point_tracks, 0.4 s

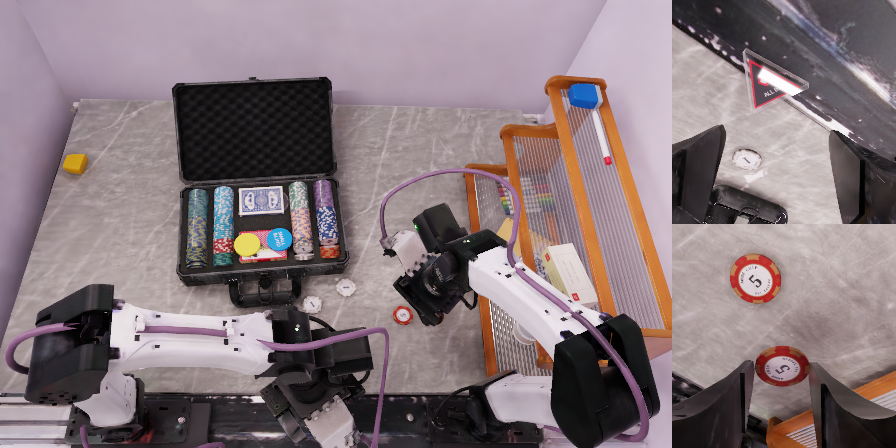R 178 160 955, -20 38 90, 69 -60 41, 39. L -48 280 851, 13 66 74, -80 51 -31, 77. Camera 953, 5 -52 -86
0: (458.3, 293.1, 0.847)
1: (421.8, 320.6, 0.943)
2: (441.0, 299.4, 0.967)
10: (293.1, 359.1, 0.762)
11: (282.7, 411.0, 0.836)
12: (330.6, 375.2, 0.866)

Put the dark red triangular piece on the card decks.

0: (458.3, 293.1, 0.847)
1: (423.9, 318.3, 0.946)
2: (438.9, 301.7, 0.964)
10: (298.0, 365.0, 0.789)
11: (285.5, 415.6, 0.861)
12: (332.2, 380.2, 0.894)
